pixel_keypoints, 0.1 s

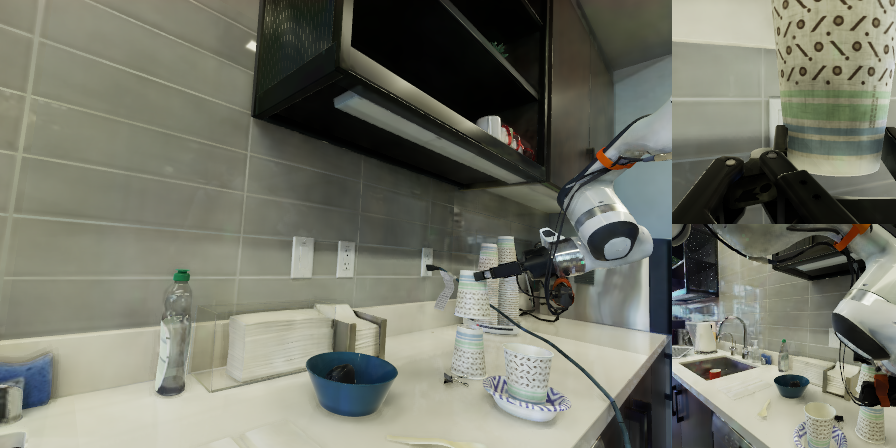R 363 135 836, -88 29 37, -42 -13 -90, 57. Camera 287, 7 -99 8

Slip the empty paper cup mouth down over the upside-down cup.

R692567500640581498640583506
